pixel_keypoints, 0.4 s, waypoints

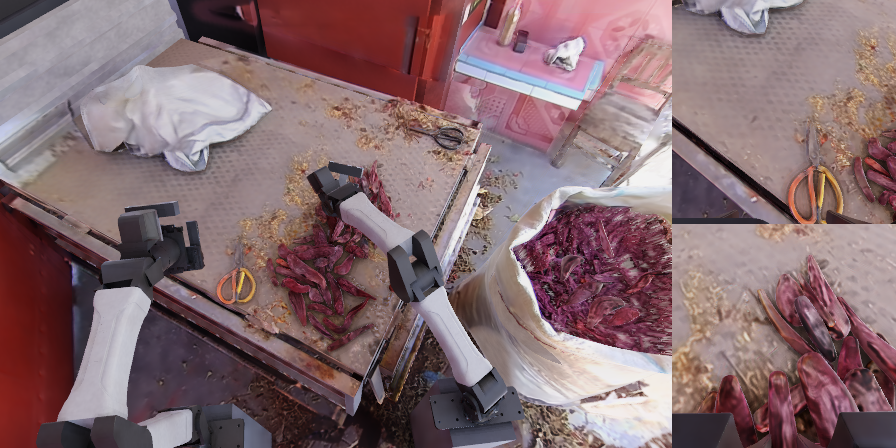R 21 -39 1161, 20 -18 96, 96 24 -16, 20. L -338 79 874, -5 -20 98, 99 -11 3, 73. Camera 971, -3 -57 -82

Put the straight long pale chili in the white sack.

R520452363522441377533446378 L329579500370549500329556500
